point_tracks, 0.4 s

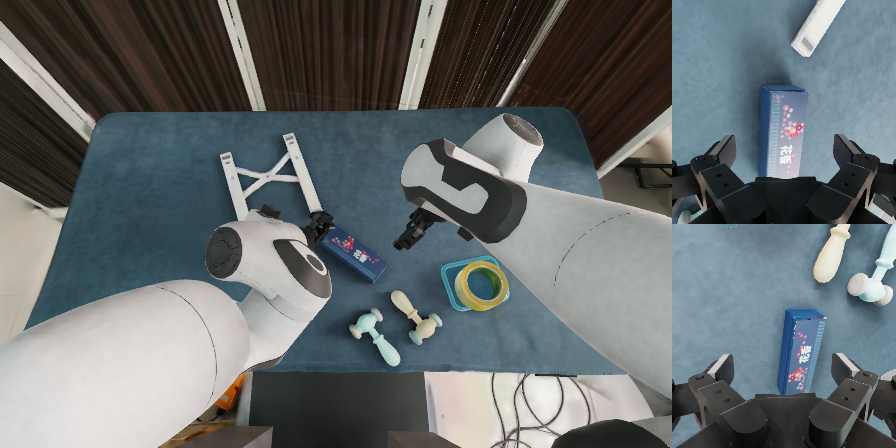R 151 16 788, -35 46 81, -50 64 -58, 85. L -34 45 790, 36 2 93, 46 -87 -16, 85. Camera 870, 0 -39 -92
0: (438.7, 203.0, 0.690)
1: (415.5, 216.3, 0.818)
2: (396.5, 248.0, 0.757)
10: (294.8, 246.6, 0.678)
11: (331.6, 223.5, 0.782)
12: (309.5, 265.4, 0.798)

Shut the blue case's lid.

0: (437.7, 201.0, 0.693)
1: (414.3, 214.7, 0.821)
2: (395.7, 246.3, 0.759)
10: (292.7, 246.5, 0.669)
11: (331.0, 222.8, 0.771)
12: (308.7, 265.3, 0.789)
